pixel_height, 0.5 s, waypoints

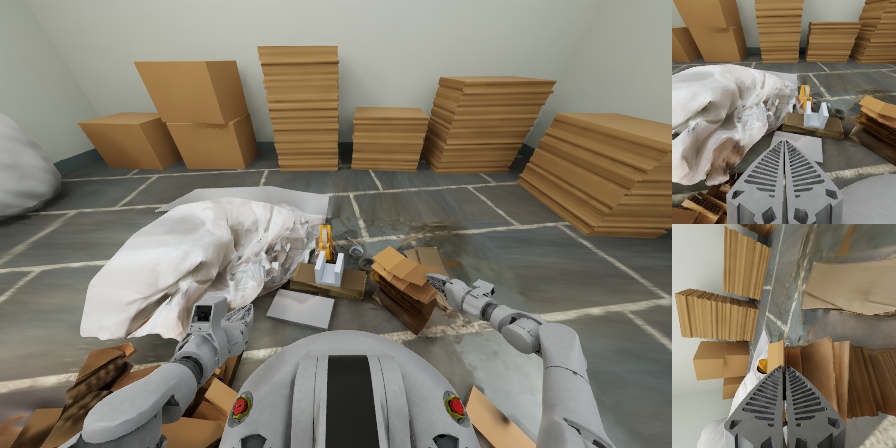R 369 691 514, -34 44 83, 29 89 -35, 1. L -247 547 301, 0 61 79, 100 1 0, 0. Base. Camera 976, 0 63 78, 100 0 0

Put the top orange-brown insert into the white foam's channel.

R429273311499500501499 L249309428 B500500500
